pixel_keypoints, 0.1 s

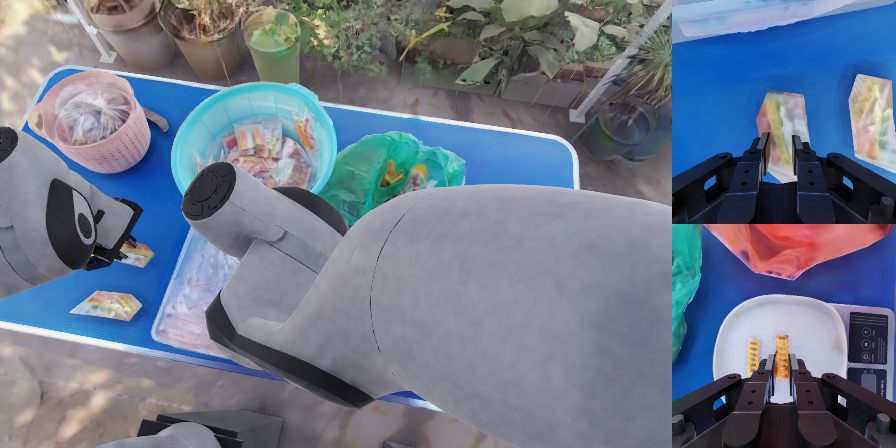R -29 93 717, 31 39 87, -6 92 -39, 11. L -381 42 771, 0 38 92, -35 87 -35, 19. Camera 793, 0 -38 -92

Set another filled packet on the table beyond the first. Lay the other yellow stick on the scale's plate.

R451548513480574508480591515 L256501515288546518293531509
